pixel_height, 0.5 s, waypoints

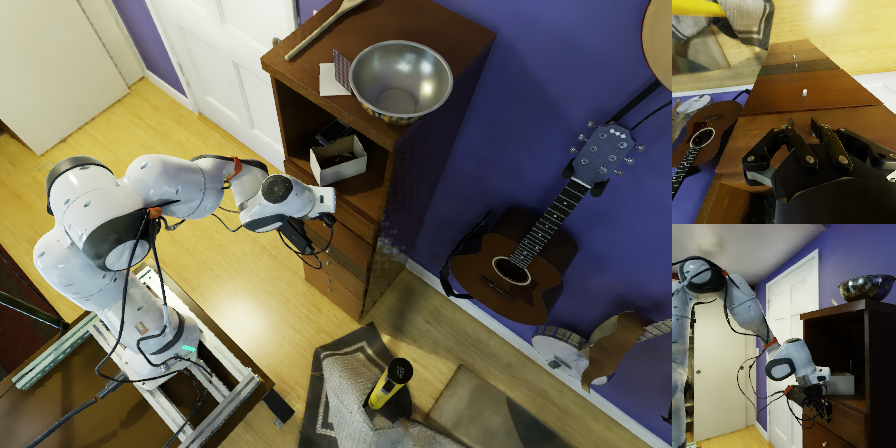R -27 1131 611, 31 90 30, -70 0 71, 36. Camera 1284, 0 89 45, 100 0 0

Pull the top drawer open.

R316212168496488504501
